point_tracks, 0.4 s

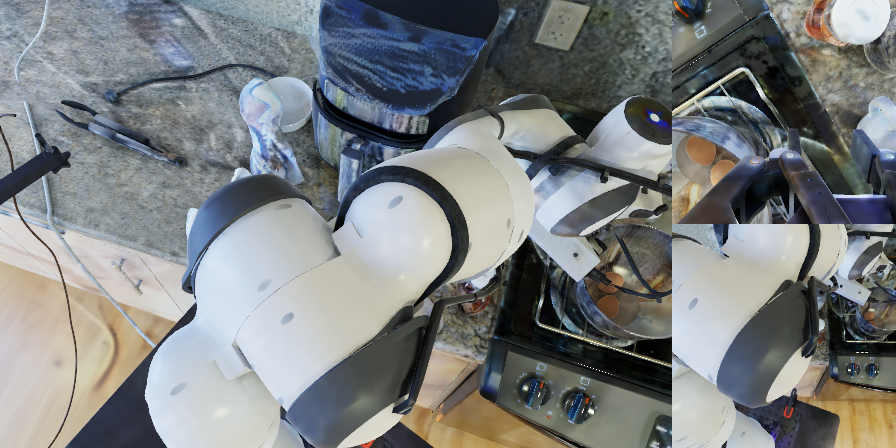R 334 32 954, -2 43 90, -63 -71 32, 42. Camera 1040, 0 -43 -90
0: (574.1, 210.4, 0.845)
1: (559.6, 258.3, 0.944)
2: (531.0, 230.3, 0.964)

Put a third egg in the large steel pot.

0: (455.7, 213.8, 0.841)
1: (455.2, 262.3, 0.938)
2: (429.2, 234.0, 0.959)
